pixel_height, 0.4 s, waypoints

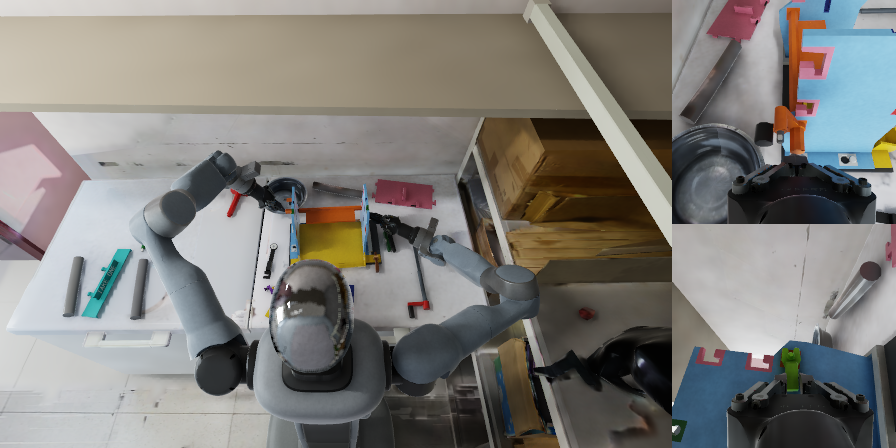R 114 1057 758, -88 -5 47, 0 99 11, 15. L -204 1051 776, 56 83 3, 5 1 -100, 0. Camera 1177, -1 83 56, 100 1 0

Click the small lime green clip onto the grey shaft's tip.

R369214120500500500511 L280209135500501499500
